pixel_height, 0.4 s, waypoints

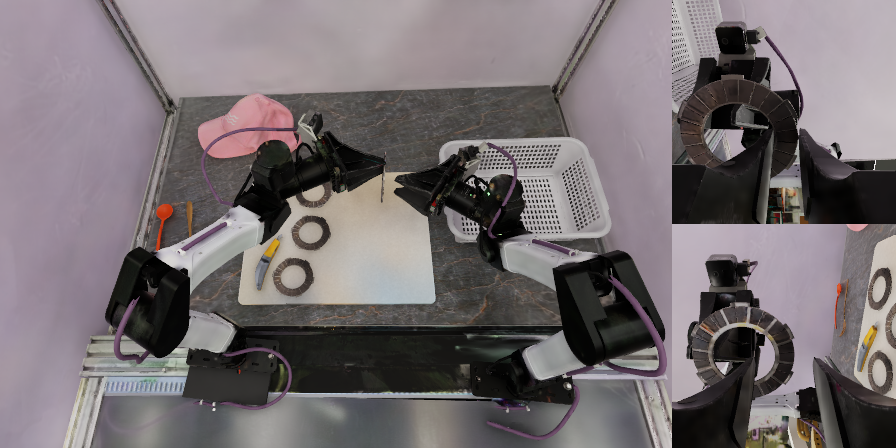R 90 714 448, -81 -3 58, 2 100 7, 47. L 34 639 446, 92 -2 40, 1 -100 -6, 19. Camera 945, -6 89 45, 100 6 0

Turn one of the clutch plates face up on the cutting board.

R389185231500501502501 L376164307500500500481
